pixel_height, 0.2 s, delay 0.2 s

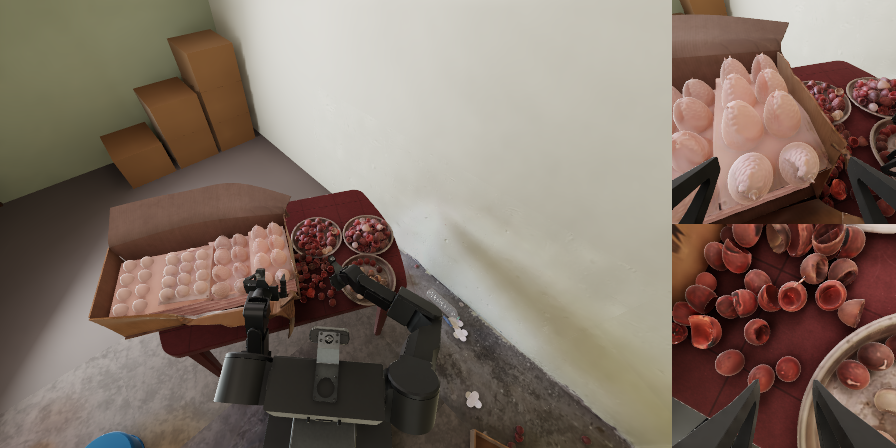R 14 1127 581, -35 90 28, 75 9 65, 41. L -232 920 493, 5 36 93, 100 -1 -5, 99. Camera 1204, 1 78 63, 100 -1 0

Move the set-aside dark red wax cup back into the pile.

R322286080504492503501
